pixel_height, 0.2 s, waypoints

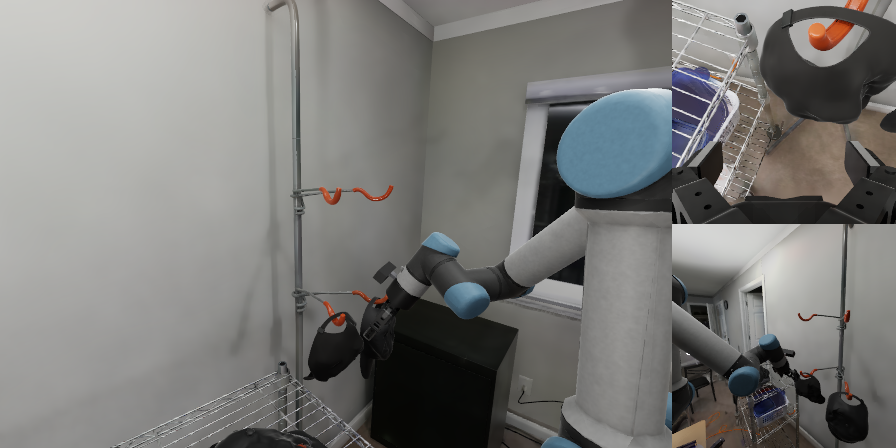R 105 422 785, -50 84 21, 43 3 90, 85. Camera 576, 0 18 98, 100 -1 0

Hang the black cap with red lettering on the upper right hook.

R373331157499498496501
